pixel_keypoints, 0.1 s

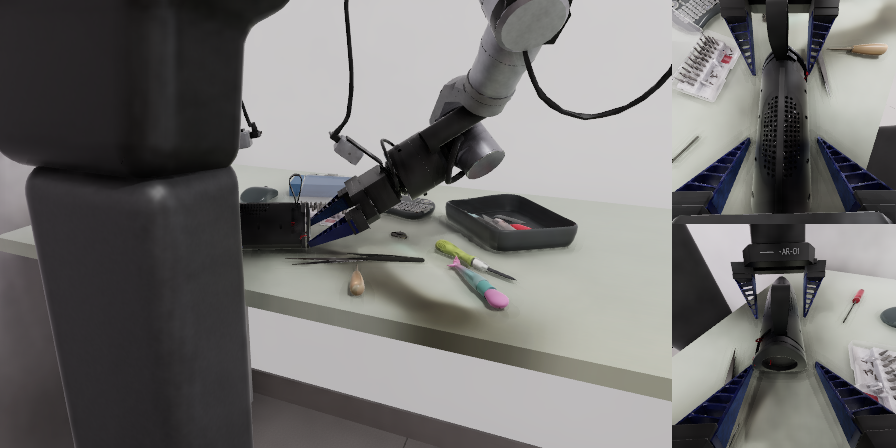R -39 11 831, -88 47 8, -9 -33 94, 89. L -153 14 818, 60 74 30, 9 32 -94, 99. Camera 300, 0 -95 -32

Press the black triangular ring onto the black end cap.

R543459499480531496477495502 L355424502402530500409491505
